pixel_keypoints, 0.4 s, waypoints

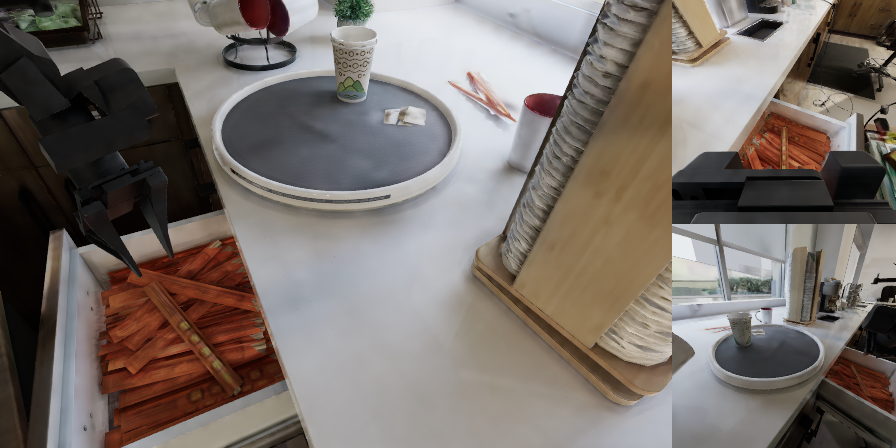R -229 44 486, 55 83 5, -68 48 -55, 40. Camera 393, 2 -72 -69

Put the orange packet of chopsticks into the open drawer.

R263432498342532499293573493
